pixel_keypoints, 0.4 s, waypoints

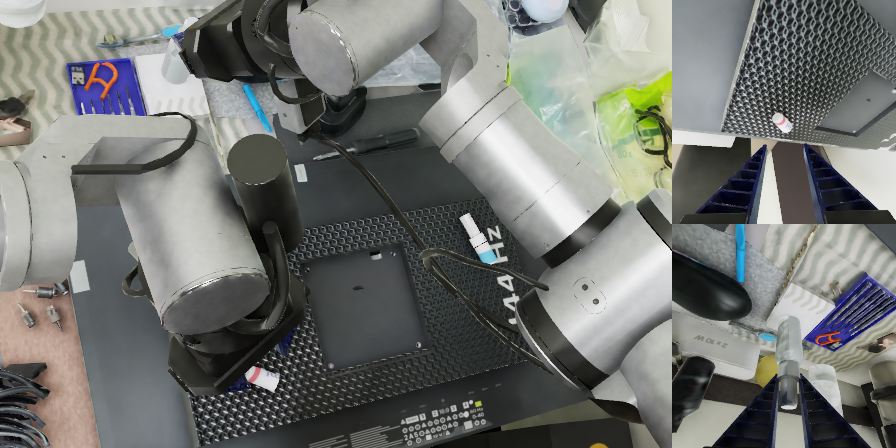R -145 -186 842, -58 -8 81, -66 63 -41, 22. L -67 124 760, 6 42 90, 72 -64 26, 41. Camera 847, 33 -29 -90

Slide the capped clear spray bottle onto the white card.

R414200505361212500346229510 L404645499436666504415754495
